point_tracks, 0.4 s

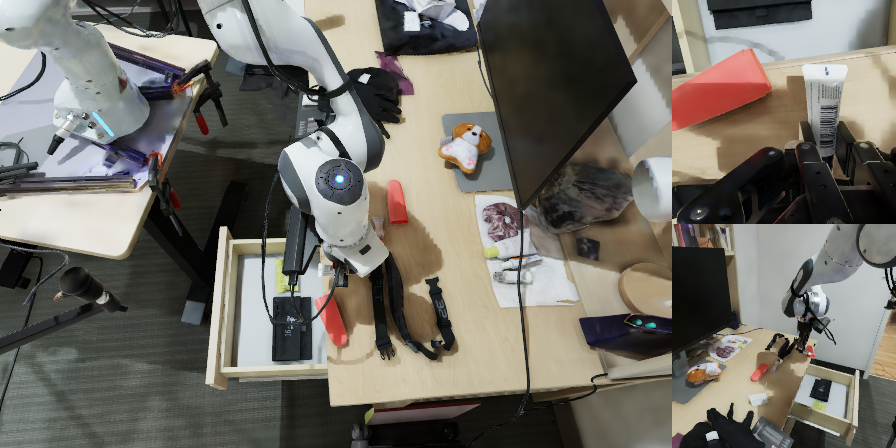R 14 96 908, 2 46 89, 6 -89 46, 19. Camera 919, 0 -45 -89
0: (342.4, 246.1, 0.802)
1: (342.2, 278.2, 0.899)
2: (343.1, 261.0, 0.917)

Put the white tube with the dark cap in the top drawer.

0: (311.1, 251.5, 0.788)
1: (308.3, 279.4, 0.889)
2: (313.7, 271.8, 0.897)
